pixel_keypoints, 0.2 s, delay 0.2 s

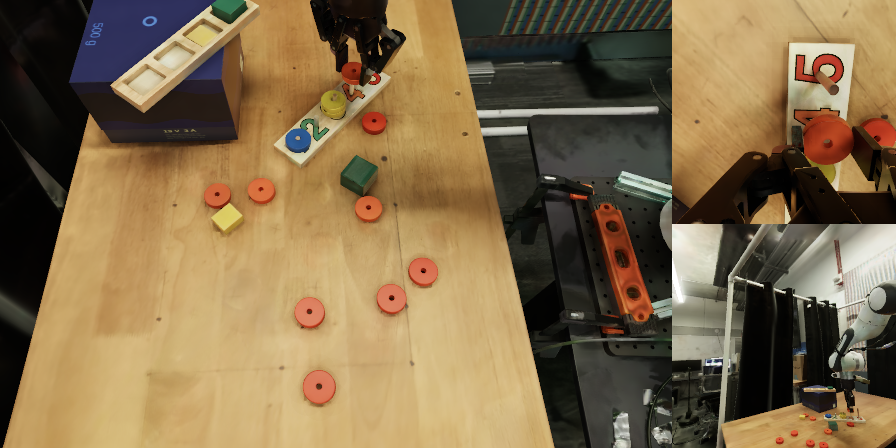R 26 -223 667, -1 45 89, 77 57 -28, 37. Camera 554, 0 -45 -89

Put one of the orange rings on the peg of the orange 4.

R518181530510280517520289533
